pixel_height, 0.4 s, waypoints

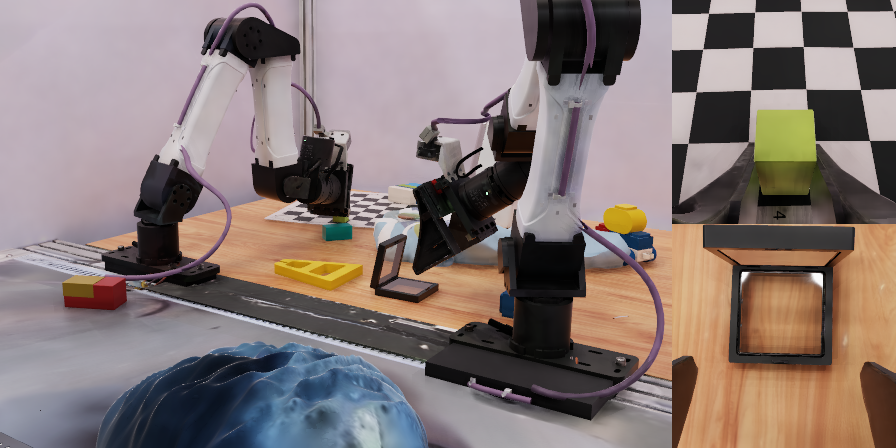R 136 301 1087, -71 57 42, 51 1 86, 86. L 8 332 1544, 32 19 93, 94 1 -33, 25. Camera 365, 0 23 97, 100 0 0

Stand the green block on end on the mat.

R433254064500500500501 L341205036504500498475
